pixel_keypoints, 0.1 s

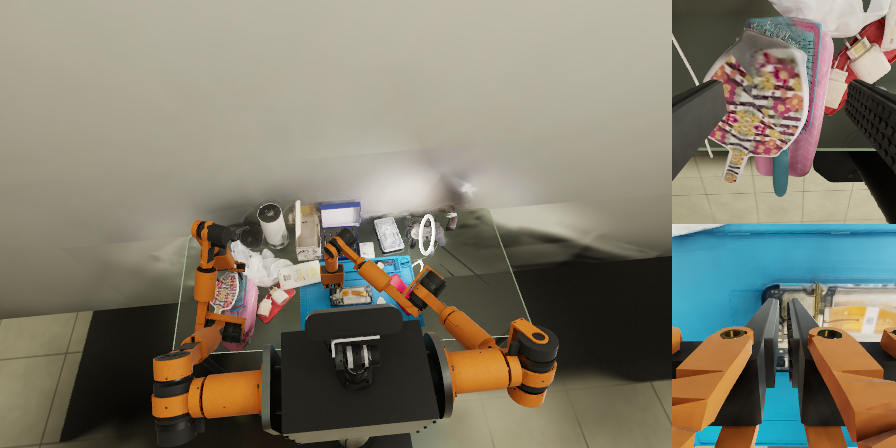R -10 261 1505, 2 54 84, 100 -8 2, 5. L -372 191 1356, 5 55 84, 100 -8 0, 73. Camera 1440, -3 -54 -84

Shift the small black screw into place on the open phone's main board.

R497581499492600499502599499 L386557500
